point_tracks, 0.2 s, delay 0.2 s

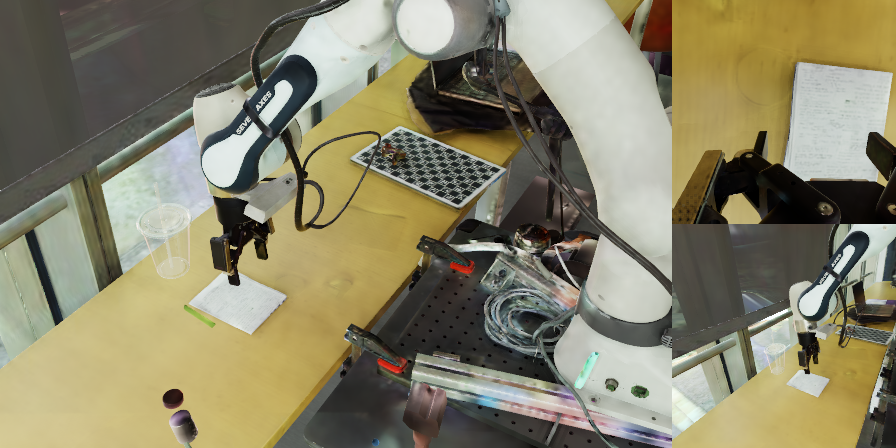R -156 87 1326, 12 87 48, -47 47 -75, 88. Camera 936, 0 -78 -62
0: (237.7, 213.7, 1.269)
1: (265.9, 256.8, 1.366)
2: (233.0, 287.7, 1.286)

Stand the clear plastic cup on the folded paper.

0: (214.7, 211.9, 1.222)
1: (240.9, 248.0, 1.333)
2: (235.0, 285.9, 1.245)
